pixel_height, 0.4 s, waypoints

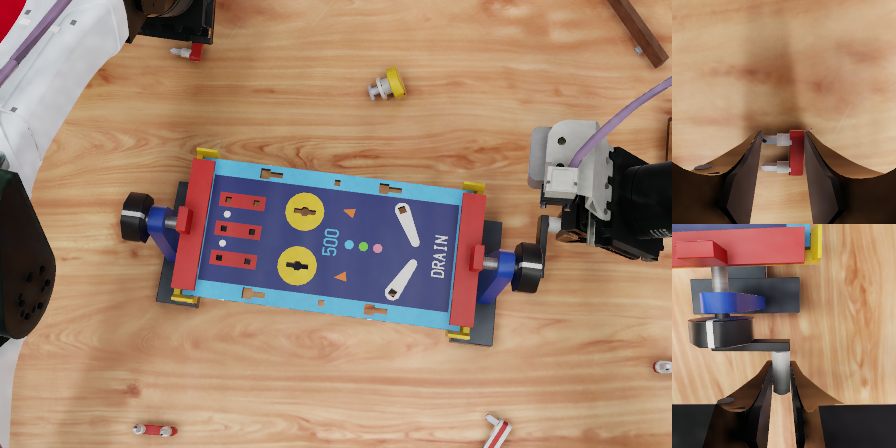R 206 643 158, -63 77 9, 13 -1 99, 13. L -168 735 415, 7 87 49, 99 0 -15, 34. Camera 755, 0 97 24, 100 0 0

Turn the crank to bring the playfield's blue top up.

R564226109501499502493 L189023019500500500466
